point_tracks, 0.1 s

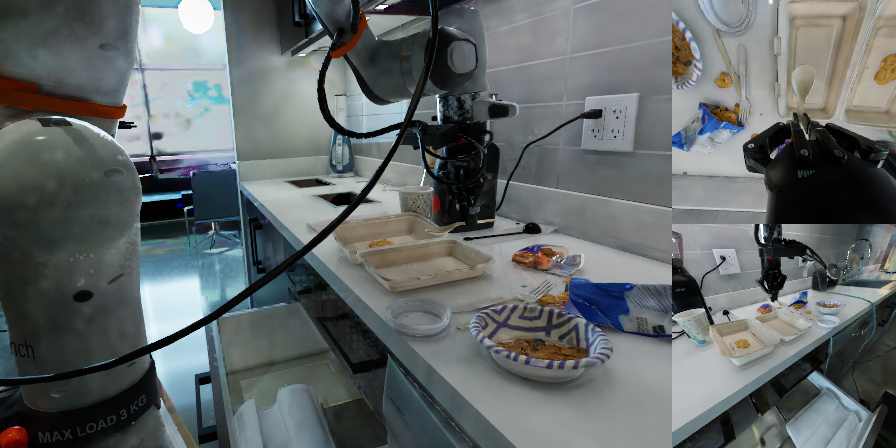R 242 -11 771, 13 96 25, -35 -19 92, 10. Camera 292, -4 -97 -24
0: (464.6, 152.2, 0.742)
1: (473.7, 219.4, 0.758)
2: (463.4, 216.6, 0.785)

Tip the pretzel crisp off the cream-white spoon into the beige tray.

0: (474.2, 155.3, 0.704)
1: (475.9, 226.3, 0.723)
2: (468.2, 223.9, 0.741)
